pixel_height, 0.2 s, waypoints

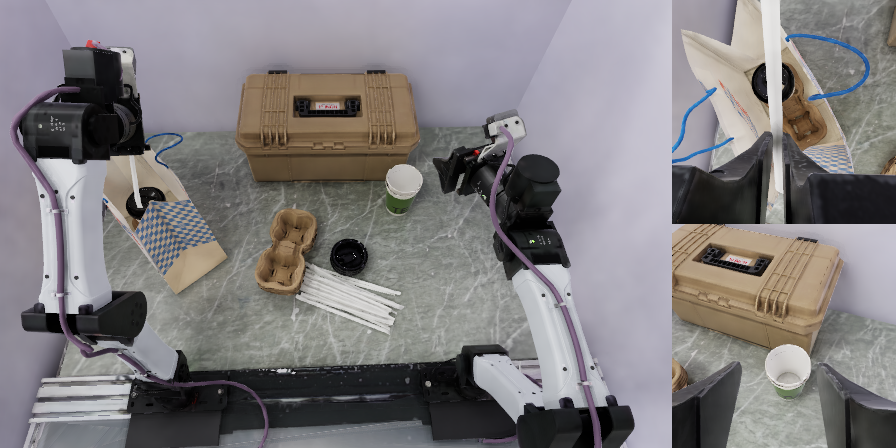R 226 599 512, -37 10 92, 93 0 37, 57. L -350 554 498, -28 65 70, 96 18 21, 9. Camera 953, 1 86 52, 100 -1 0

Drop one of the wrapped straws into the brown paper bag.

R453156354500499500501 L115141380518474487497
